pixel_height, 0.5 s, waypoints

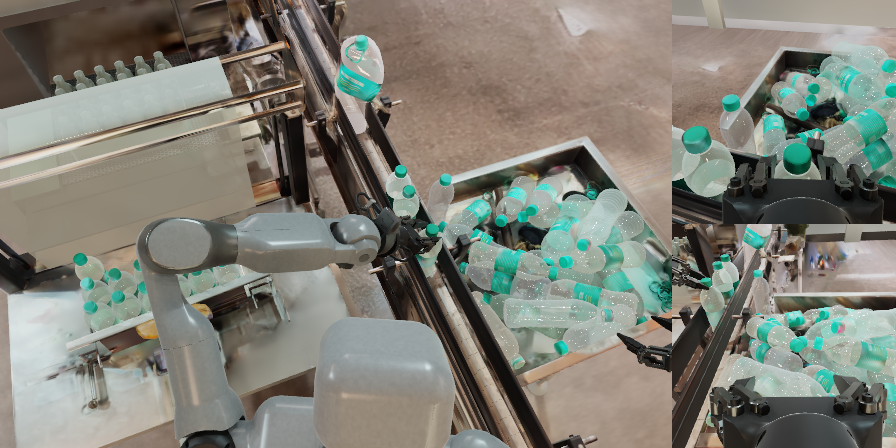R 603 990 378, -35 59 73, 91 3 41, 89. L 227 1054 641, 67 58 46, 57 0 -82, 49. Camera 1296, 0 85 53, 100 0 0

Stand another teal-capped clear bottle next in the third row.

L433231240500500500456
